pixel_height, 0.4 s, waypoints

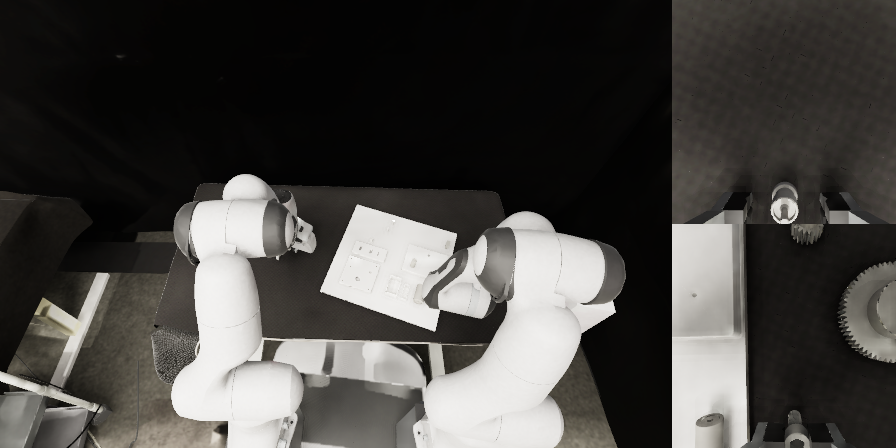R 382 1121 489, 0 100 0, 93 0 -37, 11. L -159 1134 691, -1 100 0, 94 0 -35, 38. Camera 1152, 1 82 57, 100 -1 0

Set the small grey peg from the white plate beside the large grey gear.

R454299029500500500489 L289247017500500500499
